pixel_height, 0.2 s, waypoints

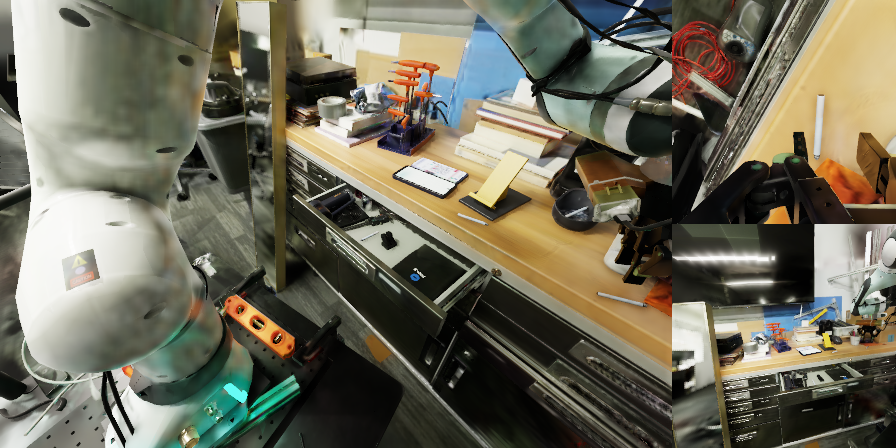R 461 352 291, 15 99 -7, 40 0 92, 35. Camera 429, -2 65 76, 100 3 0

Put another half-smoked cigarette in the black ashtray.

R624288033506498498501
